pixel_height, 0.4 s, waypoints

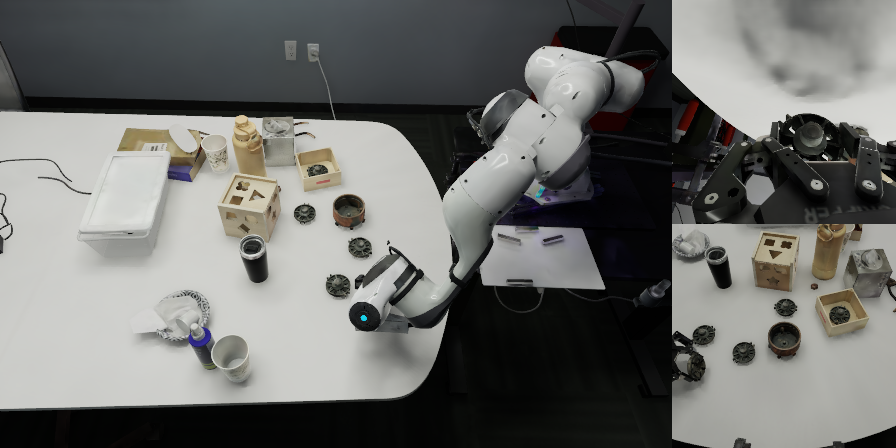R 141 1091 713, 24 65 72, -97 18 16, 69. Camera 1140, 0 77 64, 100 0 0

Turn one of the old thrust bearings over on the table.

R386272034523503517459
